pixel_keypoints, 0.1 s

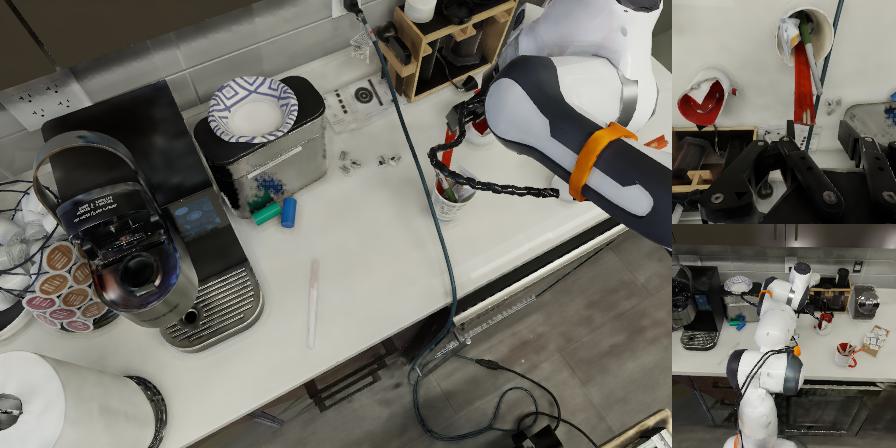R 223 -179 789, -21 18 96, -86 43 -27, 48. Camera 902, 0 -43 -90

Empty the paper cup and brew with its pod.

R664304529639342523611362524
